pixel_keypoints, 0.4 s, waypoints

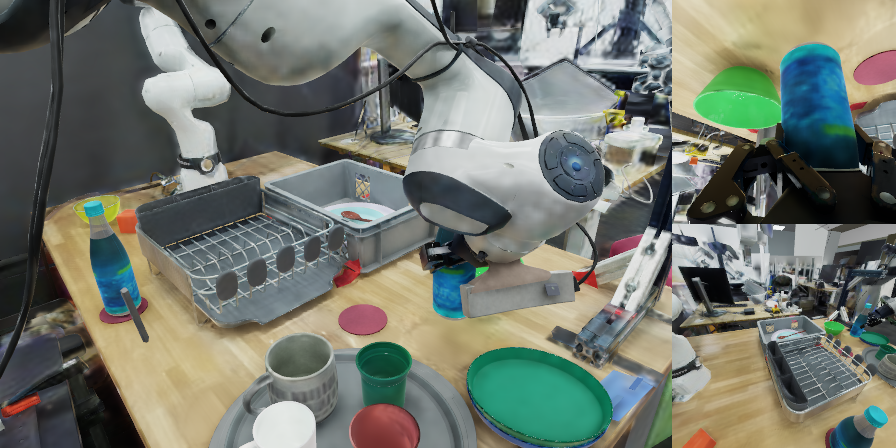R 187 63 714, -7 34 94, -99 11 -12, 66. Camera 515, -6 -90 -42

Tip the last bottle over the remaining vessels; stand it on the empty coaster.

R646528500630560496604565503
